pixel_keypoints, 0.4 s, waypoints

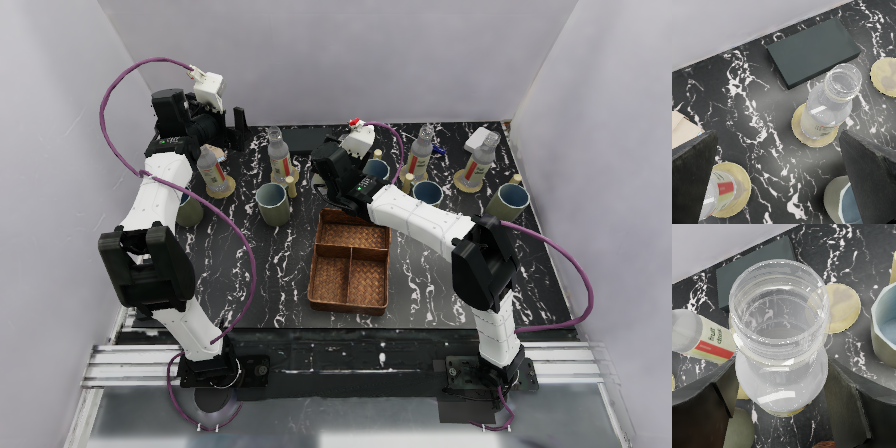R -1 -160 853, 1 -65 76, 93 29 24, 60. L -255 -239 839, 37 -56 75, 92 32 -21, 90. Camera 853, -1 -50 -86

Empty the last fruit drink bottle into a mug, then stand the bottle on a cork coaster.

R503444515499408530512417516 L366384500418366499378347501
